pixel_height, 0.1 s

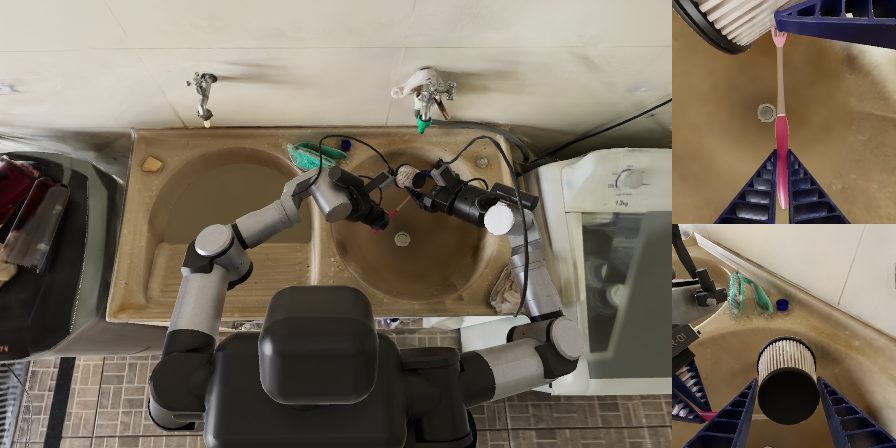R 216 1022 442, -66 47 59, 66 0 75, 59. L 148 1095 356, 61 79 8, 58 -37 -73, 11. Camera 1128, 1 95 30, 100 -1 0

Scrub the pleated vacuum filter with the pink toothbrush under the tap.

R414180106500500500481 L385218036500500500489
